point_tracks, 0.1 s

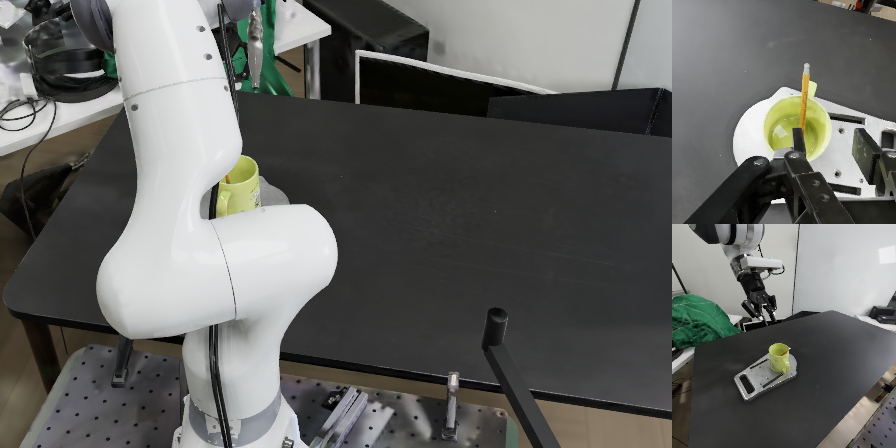R -195 -209 1424, 4 99 13, -99 5 -9, 39. Camera 1045, 0 -74 -68
0: (215.5, 27.2, 1.408)
1: (237.5, 99.3, 1.426)
2: (202.3, 100.8, 1.421)

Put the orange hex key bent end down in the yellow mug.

0: (215.4, 31.3, 1.401)
1: (238.6, 103.3, 1.420)
2: (202.8, 105.3, 1.415)
